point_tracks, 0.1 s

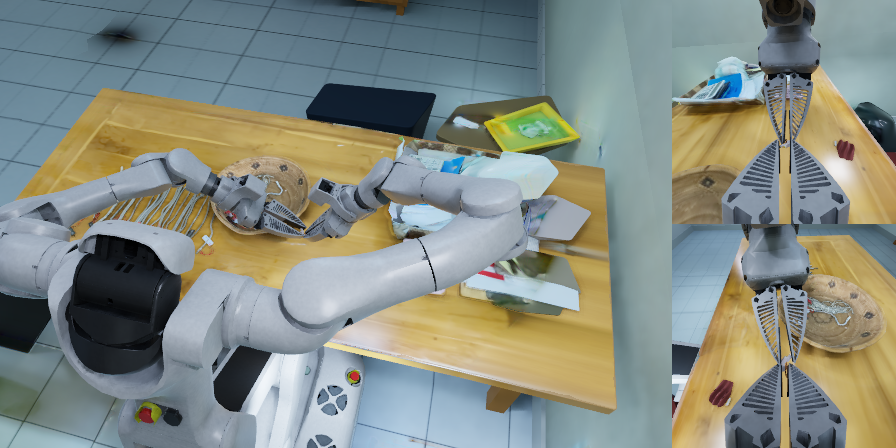R -68 28 1303, -54 36 76, 29 -77 57, 9. L -95 17 1305, 81 44 38, -20 82 -53, 17. Camera 1150, -1 -60 -80
0: (334.5, 217.8, 1.211)
1: (307.6, 239.4, 1.294)
2: (311.3, 230.5, 1.311)
10: (258.5, 209.4, 1.260)
11: (297.3, 236.5, 1.295)
12: (300.8, 224.6, 1.315)

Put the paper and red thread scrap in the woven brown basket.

0: (334.6, 217.8, 1.211)
1: (307.8, 239.3, 1.295)
2: (311.4, 230.6, 1.311)
10: (258.5, 209.5, 1.260)
11: (297.5, 236.2, 1.296)
12: (300.7, 224.9, 1.314)
